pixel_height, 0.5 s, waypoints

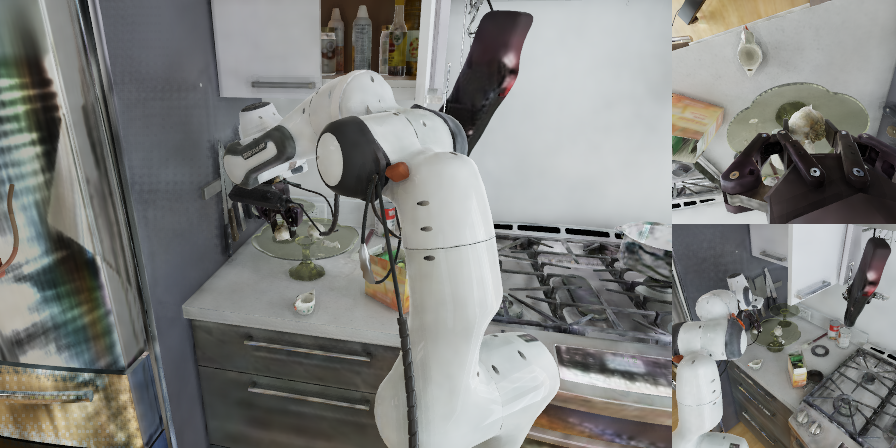R -136 451 1056, 12 97 23, -89 0 46, 49. Camera 631, 0 38 93, 100 0 0

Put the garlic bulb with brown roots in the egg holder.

R301247170500500500460
